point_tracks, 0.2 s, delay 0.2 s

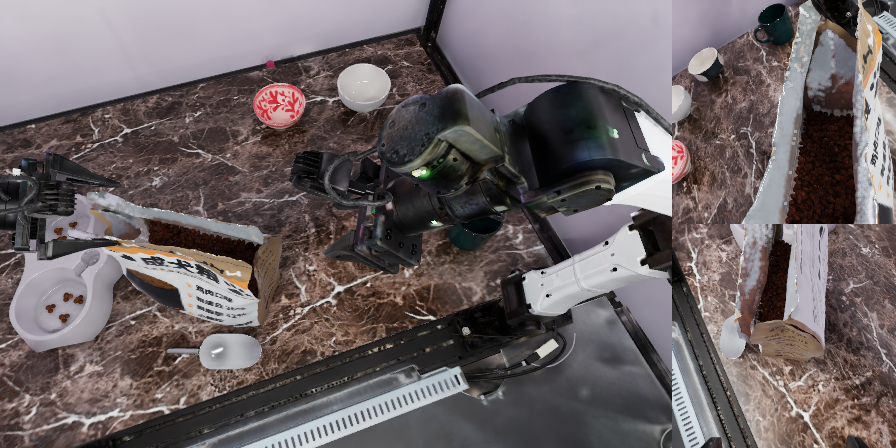R 5 4 479, -69 22 69, 15 -89 44, 60. L -285 -13 536, 81 7 58, -1 99 -11, 71. Camera 790, 1 -44 -90
0: (431.0, 198.9, 0.396)
1: (334.9, 260.4, 0.461)
2: (345.5, 196.7, 0.496)
10: (-17.2, 203.7, 0.467)
11: (104.4, 249.7, 0.531)
12: (109.3, 177.3, 0.541)

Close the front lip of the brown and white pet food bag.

0: (430.0, 200.7, 0.398)
1: (335.3, 260.8, 0.466)
2: (346.5, 197.3, 0.500)
10: (2.3, 192.6, 0.473)
11: (117.0, 246.4, 0.529)
12: (123.8, 179.5, 0.562)
